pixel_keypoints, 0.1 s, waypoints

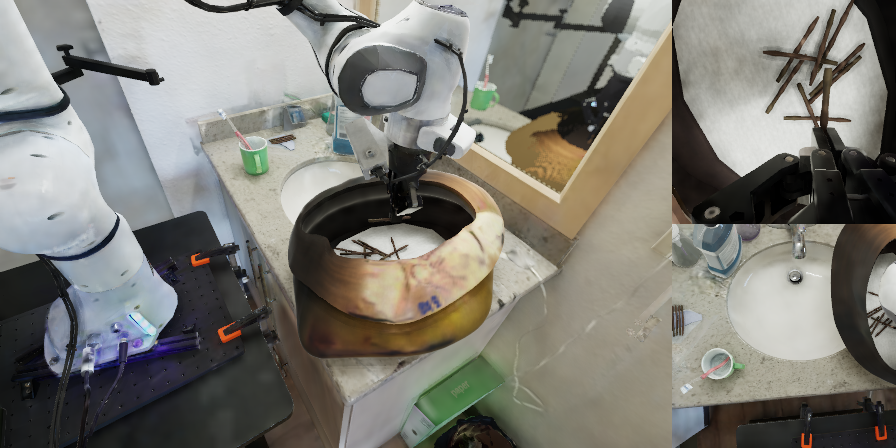R 116 -17 645, -4 73 69, -18 -68 71, 4. Camera 565, 3 -72 -69

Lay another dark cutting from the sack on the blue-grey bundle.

R568381480558469487556460481
